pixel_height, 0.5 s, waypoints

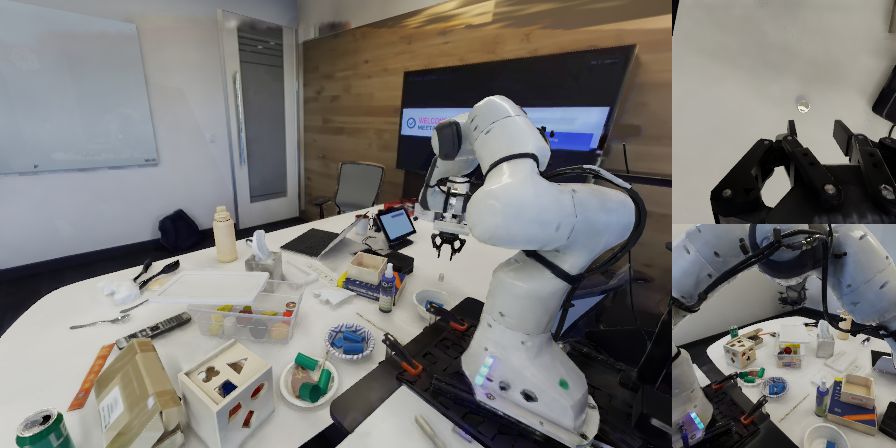R 486 539 1128, 0 100 0, -90 0 44, 45. Camera 658, 1 34 94, 100 -3 0

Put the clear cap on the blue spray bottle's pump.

R443272047500500500499
